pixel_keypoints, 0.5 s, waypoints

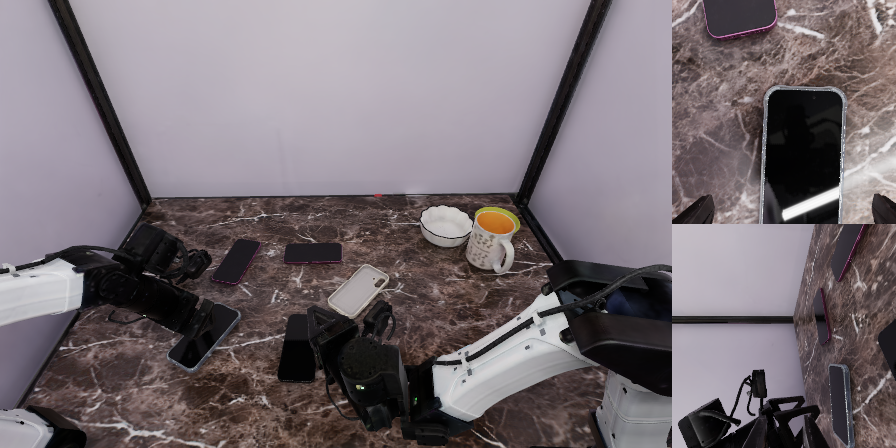R -33 155 607, -49 -45 75, 13 81 58, 23. L -281 174 707, 17 43 89, 91 27 -31, 92. Camera 666, -1 -76 -64

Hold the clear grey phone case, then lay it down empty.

R514725496475630497478651493 L317616498380658491333625499
